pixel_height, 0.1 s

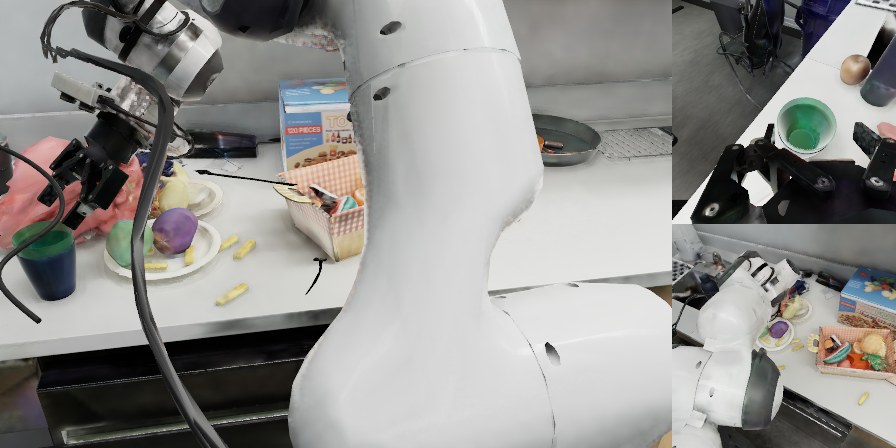R -396 412 755, -57 64 -52, -67 0 74, 88. Camera 727, 0 49 87, 100 0 0

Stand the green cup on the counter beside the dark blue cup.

R041233298501500499500
